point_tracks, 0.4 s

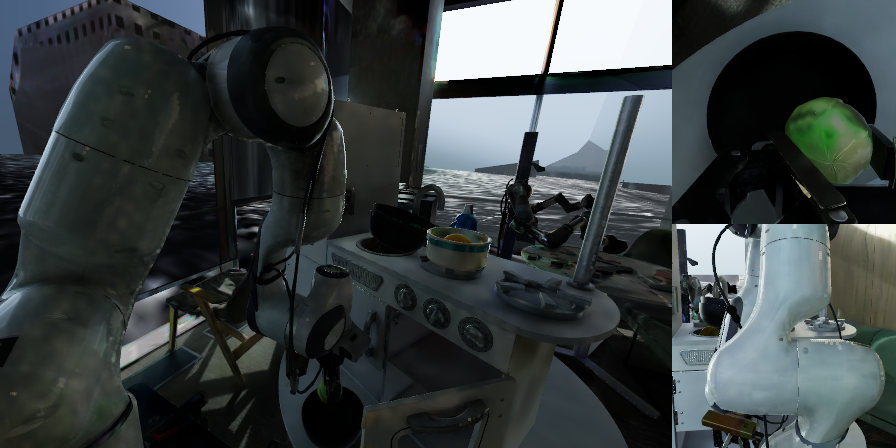R -17 411 679, -3 93 37, -17 -37 91, 59. Camera 687, 4 -97 -24
0: (330.1, 353.3, 0.634)
1: (331.7, 405.2, 0.642)
2: (327.0, 375.4, 0.715)

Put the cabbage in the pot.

0: (330.2, 353.1, 0.636)
1: (330.3, 396.6, 0.663)
2: (328.2, 382.1, 0.699)
